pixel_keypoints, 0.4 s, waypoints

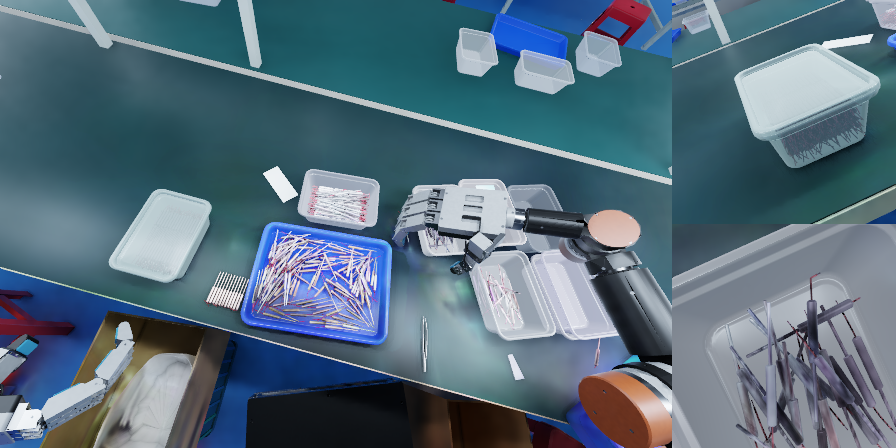R 245 67 630, 18 56 81, 58 61 -54, 108, tips -101 -44 147, -142 -171 142, -115 -191 139, -84 -205 137. L -462 196 441, -10 -70 71, 99 -3 11, 107, tips -104 45 145, -136 173 142, -106 187 141, -75 199 139. Camera 631, 10 -42 -90

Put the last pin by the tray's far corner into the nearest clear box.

R608499508580514509624571502t500500500i500501500m500501500r501501500 L165812500266672501178681500t500501500i500500500m500499500r500500500
